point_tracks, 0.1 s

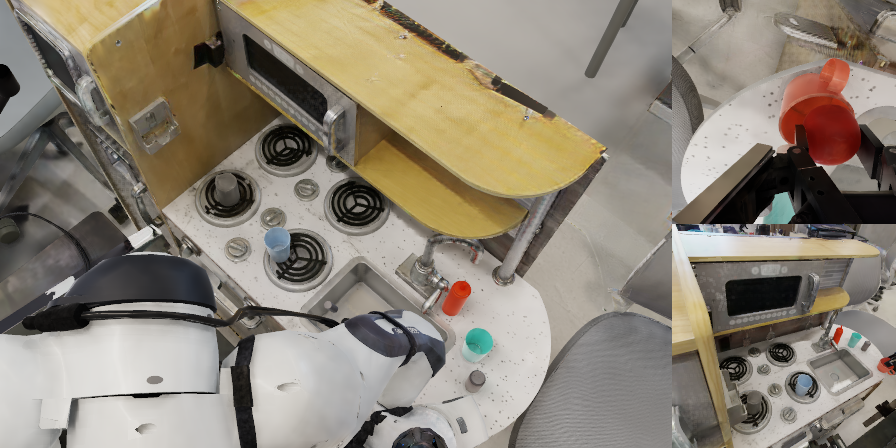R 138 322 1064, 12 18 98, -90 -39 18, 40. Camera 1149, 0 -48 -88
0: (421.8, 430.6, 0.947)
1: (438.0, 429.7, 1.059)
2: (403.8, 413.3, 1.070)

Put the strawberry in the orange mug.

0: (427.5, 432.4, 0.950)
1: (433.5, 425.3, 1.065)
2: (422.1, 419.8, 1.069)
